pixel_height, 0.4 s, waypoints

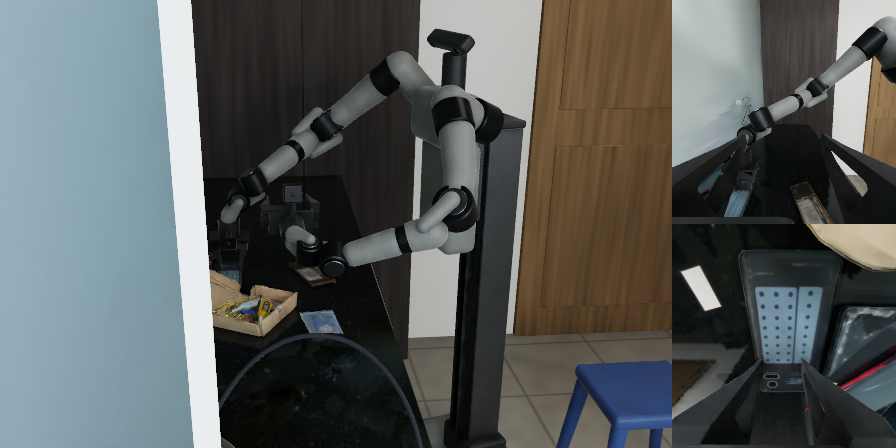R -282 813 1900, -1 100 -1, -99 -1 -11, 46. L -116 573 1741, -15 -33 93, 99 1 17, 89. Camera 827, 0 34 94, 100 0 0

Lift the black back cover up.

R232267012501500499501 L287199255500500500501
